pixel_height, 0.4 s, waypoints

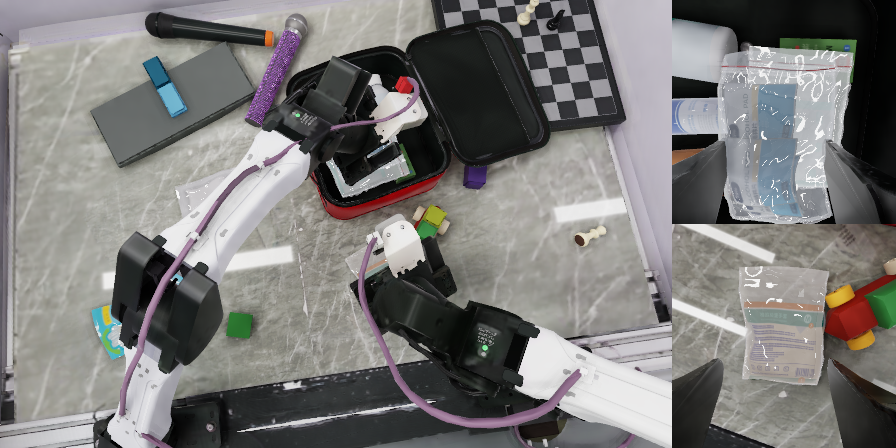R 86 684 48, -33 78 53, 86 1 51, 84. L 43 699 277, 55 80 24, 38 1 -92, 72. Camera 767, -1 98 20, 100 1 0

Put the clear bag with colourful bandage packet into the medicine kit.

R392281068502504498501 L364154062498504498513
